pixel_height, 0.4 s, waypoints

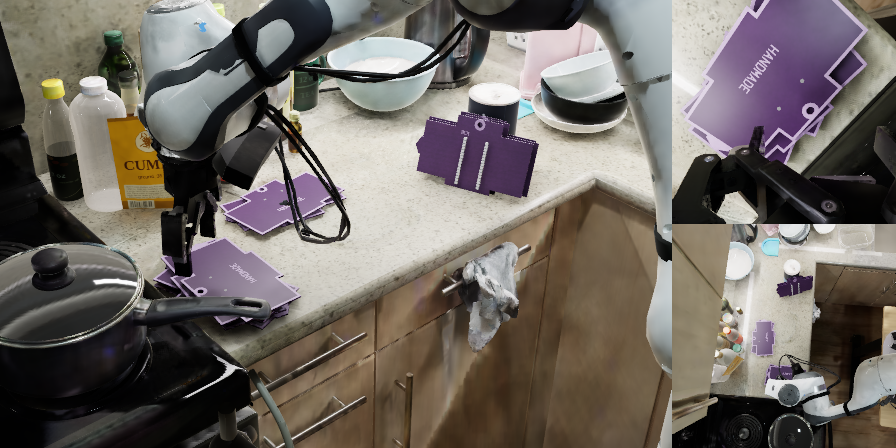R -186 677 991, -1 100 1, -22 1 -98, 88. Camera 764, 0 54 84, 100 0 0

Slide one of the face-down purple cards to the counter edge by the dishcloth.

R195272064500395498499
